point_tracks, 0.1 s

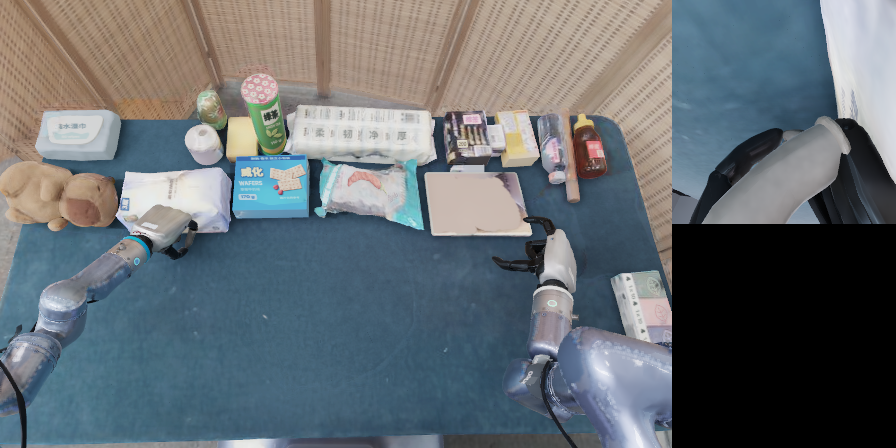R 334 30 798, -65 -40 64, 64 -74 19, 93, tips -34 79 130, -50 158 131, -43 84 83, -61 79 76, -72 80 61. L -319 53 901, 36 55 75, 27 -83 48, 0, tips 10 101 104, 33 111 136, 29 76 82, 46 82 73, 59 83 56. Camera 874, 1 -36 -93
0: (575.6, 269.5, 0.721)
1: (494.3, 262.3, 0.787)
2: (527.8, 217.8, 0.808)
3: (-0.034, 0.079, 0.130)
4: (-0.050, 0.158, 0.131)
5: (-0.043, 0.084, 0.083)
6: (-0.061, 0.079, 0.076)
7: (-0.072, 0.080, 0.061)
10: (148.5, 217.3, 0.811)
11: (189.6, 244.8, 0.906)
12: (185.5, 252.8, 0.896)
13: (0.010, 0.101, 0.104)
14: (0.033, 0.111, 0.136)
15: (0.029, 0.076, 0.082)
16: (0.046, 0.082, 0.073)
17: (0.059, 0.083, 0.056)

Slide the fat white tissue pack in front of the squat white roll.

0: (575.6, 269.5, 0.720)
1: (493.7, 263.1, 0.787)
2: (528.4, 217.1, 0.809)
3: (-0.034, 0.079, 0.129)
10: (151.7, 207.1, 0.819)
11: (192.1, 235.8, 0.913)
12: (188.0, 243.7, 0.903)
13: (0.010, 0.101, 0.105)
14: (0.033, 0.111, 0.135)
